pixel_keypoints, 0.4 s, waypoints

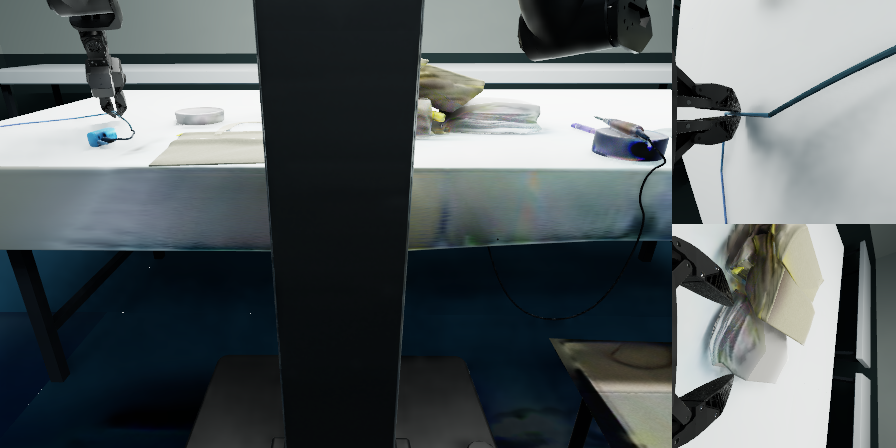R 460 -385 942, -29 23 93, 94 -12 32, 92. L -602 -302 1203, -20 54 82, -93 15 -33, 3. Camera 223, 0 -92 -40

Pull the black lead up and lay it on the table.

L272285500280337501285337499
